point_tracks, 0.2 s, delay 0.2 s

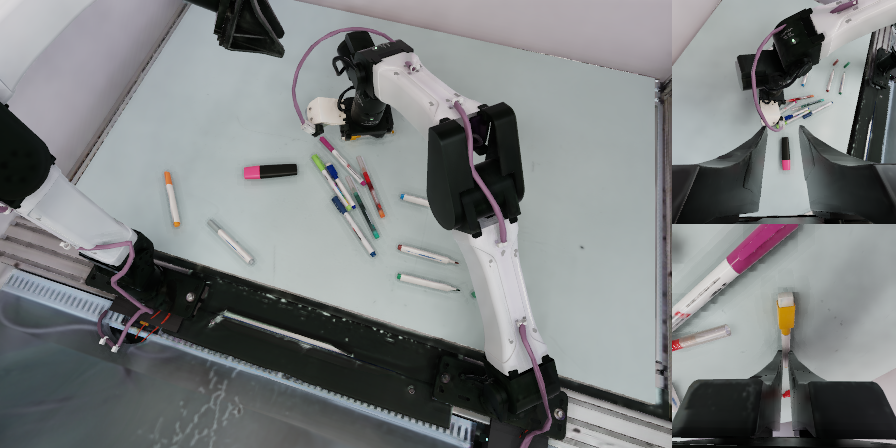R 83 -191 843, -9 21 97, -13 -97 19, 8. L -82 -266 574, 90 17 39, 7 85 -52, 38. Camera 712, 0 -40 -92
0: (388.3, 103.3, 0.726)
1: (377.0, 138.2, 0.841)
2: (374.9, 125.9, 0.846)
10: (189.3, 4.2, 0.527)
11: (277.8, 49.3, 0.559)
12: (278.0, 24.0, 0.590)

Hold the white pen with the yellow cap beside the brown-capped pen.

0: (407.4, 81.5, 0.668)
1: (385.3, 121.1, 0.780)
2: (384.4, 111.6, 0.784)
10: (189.2, 4.3, 0.527)
11: (277.7, 49.8, 0.559)
12: (278.0, 24.0, 0.590)
